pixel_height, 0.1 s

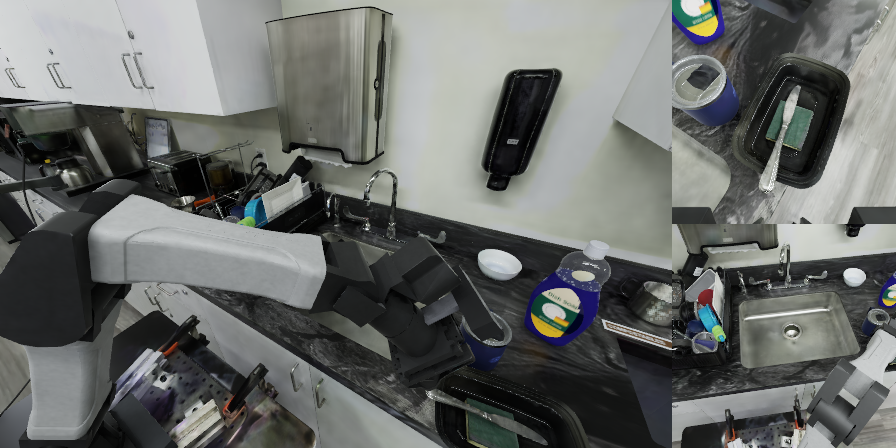R 127 411 215, 65 76 -1, 0 -1 -100, 30. Camera 721, -1 52 85, 100 3 0

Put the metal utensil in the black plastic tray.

done
